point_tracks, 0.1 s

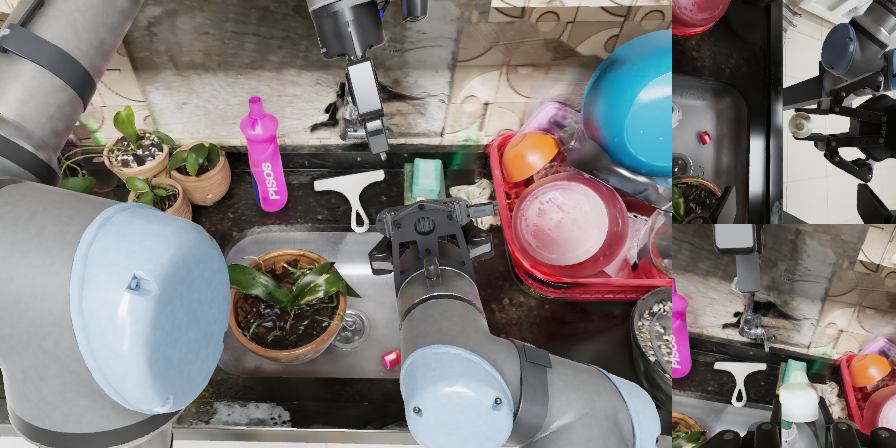R 110 -2 650, 8 -43 90, 97 -17 -17, 27. L 52 -93 641, 26 93 27, -3 29 -96, 88. Camera 948, -3 -63 -78
0: (433.1, 272.8, 0.543)
1: (405.8, 225.7, 0.654)
2: (444.1, 219.3, 0.646)
10: (353.8, 47.4, 0.609)
11: (381.2, 154.7, 0.590)
12: (376.7, 141.4, 0.693)

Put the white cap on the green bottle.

0: (433.1, 272.9, 0.543)
1: (416.7, 223.9, 0.652)
2: (432.9, 221.2, 0.649)
10: (399.7, 70.8, 0.618)
11: (417.4, 177.1, 0.590)
12: (415.5, 165.7, 0.694)
